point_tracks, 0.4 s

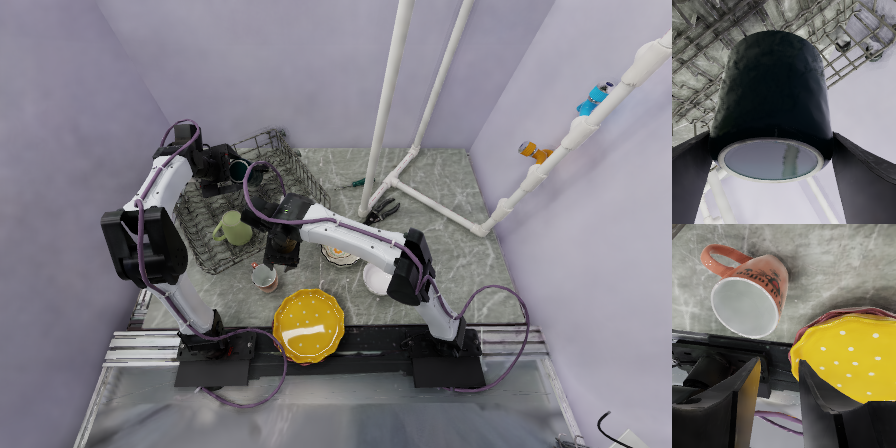R -148 108 749, -24 36 90, 97 17 19, 29. L -300 -159 881, 14 -3 99, -19 -98 0, 85. Camera 855, 2 -52 -86
0: (282.3, 252.9, 0.641)
1: (269.7, 264.1, 0.745)
2: (288.5, 266.7, 0.754)
10: (216.5, 165.6, 0.762)
11: (235.0, 155.4, 0.881)
12: (241.5, 189.1, 0.881)

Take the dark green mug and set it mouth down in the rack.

0: (269.7, 271.2, 0.652)
1: (267.0, 271.7, 0.768)
2: (285.4, 273.0, 0.772)
10: (185.1, 174.7, 0.756)
11: (203.2, 189.2, 0.878)
12: (205.1, 206.8, 0.852)
